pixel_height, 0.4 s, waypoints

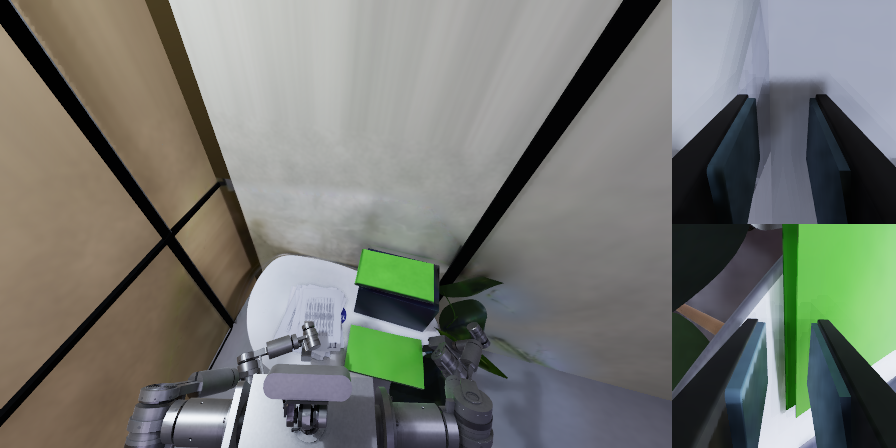R 488 1339 389, -61 78 13, -76 -62 17, 16. L -104 1328 387, -7 100 0, 1 0 100, 19. Camera 1362, 2 74 67, 100 -3 0

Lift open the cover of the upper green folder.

R426350020500500500501 L307348034500500500499
